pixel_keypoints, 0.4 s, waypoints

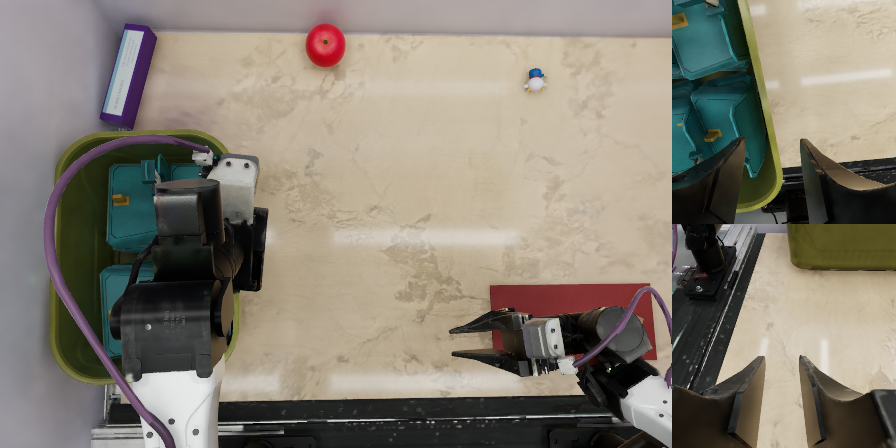R 188 180 701, -99 12 2, -11 -98 13, 30. L -137 43 617, -1 -26 96, 99 10 3, 40. Camera 870, 4 -12 -99

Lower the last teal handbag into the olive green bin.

R701663500625700500620654500 L426684472468622477420606479
